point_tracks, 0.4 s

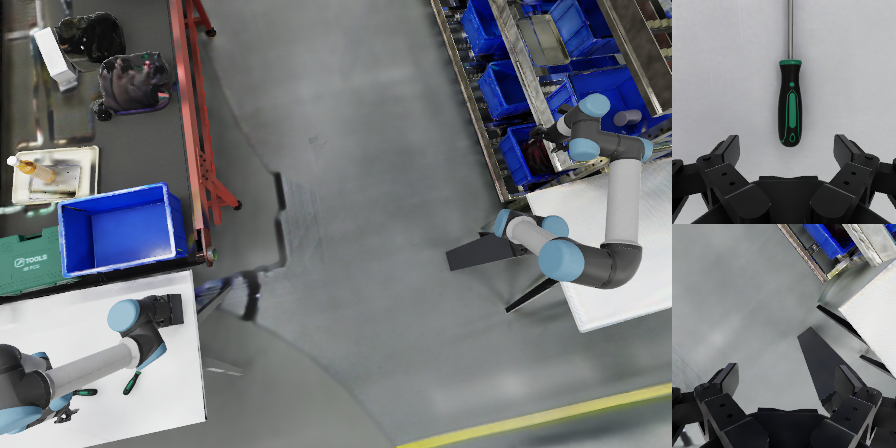R 804 -306 1313, 2 21 98, 87 47 -12, 85. L -1106 746 1438, 1 22 98, -4 -98 22, 84. Camera 1650, 0 -21 -98
0: (561.2, 131.1, 1.195)
1: (529.1, 139.8, 1.319)
2: (554.5, 151.7, 1.307)
10: (54.7, 407.1, 1.321)
11: (79.4, 385.1, 1.449)
12: (76.2, 411.5, 1.427)

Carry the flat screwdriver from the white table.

0: (561.2, 131.1, 1.196)
1: (529.1, 139.9, 1.319)
2: (554.5, 151.8, 1.307)
10: (54.1, 404.7, 1.342)
11: (78.2, 386.0, 1.468)
12: (75.7, 406.5, 1.450)
